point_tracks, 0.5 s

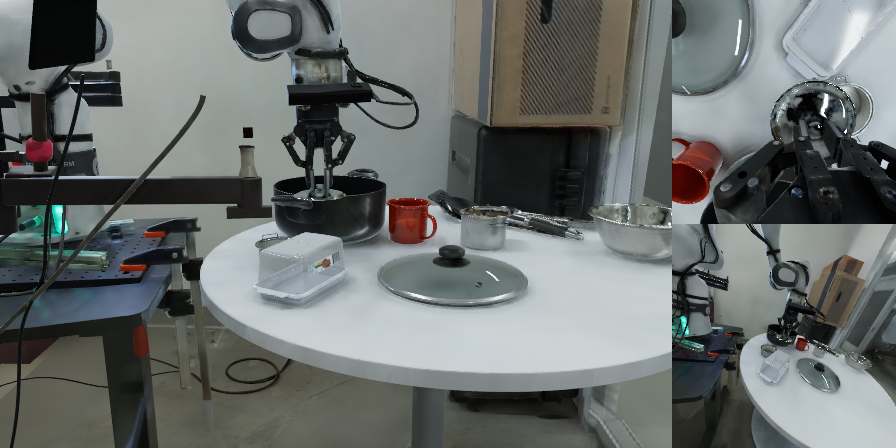R -30 -73 1077, 2 97 23, -99 6 -15, 18. Camera 346, 0 -97 -25
0: (317.5, 114.8, 1.049)
1: (329.9, 182.7, 1.079)
2: (308.7, 183.7, 1.074)

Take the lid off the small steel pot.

0: (347.9, 148.0, 1.070)
1: (352.8, 213.8, 1.101)
2: (341.9, 214.2, 1.098)
